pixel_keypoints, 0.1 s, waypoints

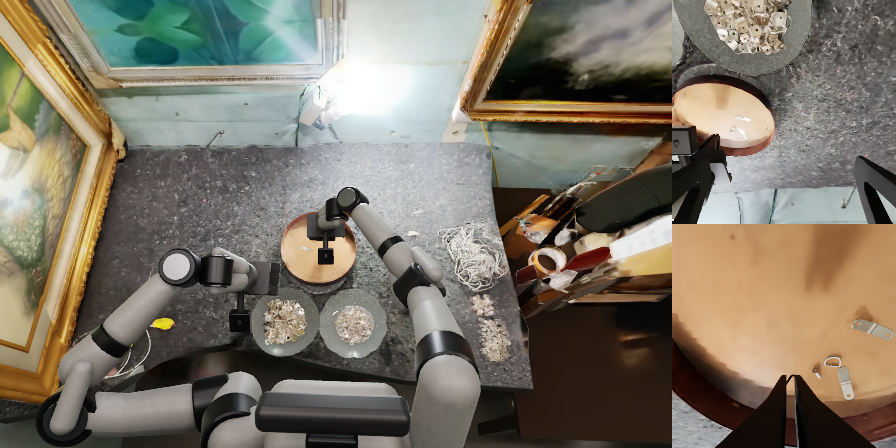R -28 36 1251, -1 37 93, -100 0 -1, 5. L -186 127 972, 1 21 98, -100 -3 2, 89. Camera 1160, 0 -48 -88

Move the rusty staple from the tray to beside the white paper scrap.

R492494501496518501490518501
